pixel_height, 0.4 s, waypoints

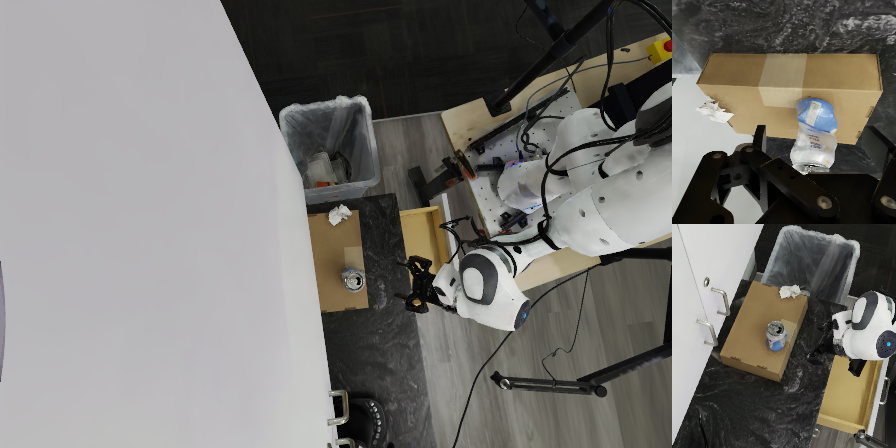R 177 962 -77, -62 77 16, -5 16 -99, 88. Camera 1367, 0 100 8, 100 0 0

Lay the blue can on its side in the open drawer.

R373290439486535527500
